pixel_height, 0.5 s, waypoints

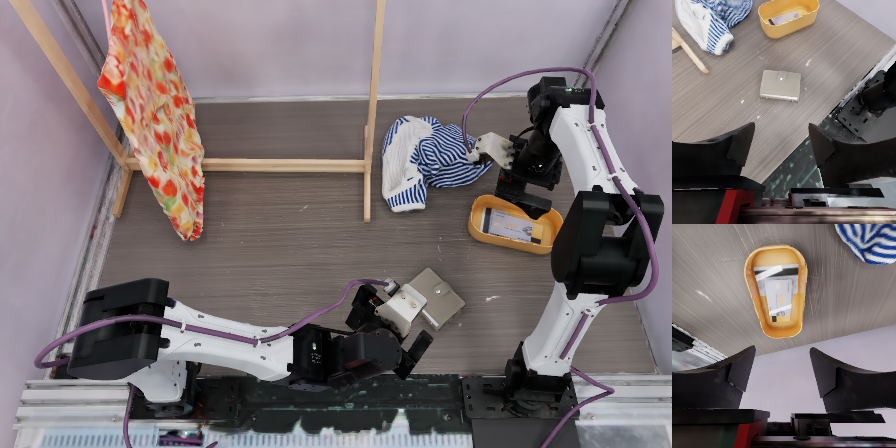R 364 815 527, -2 100 6, 33 -5 94, 87. L 86 844 276, 61 48 63, 72 -1 -69, 87. Camera 960, -2 87 50, 100 3 0

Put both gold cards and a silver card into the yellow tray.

done
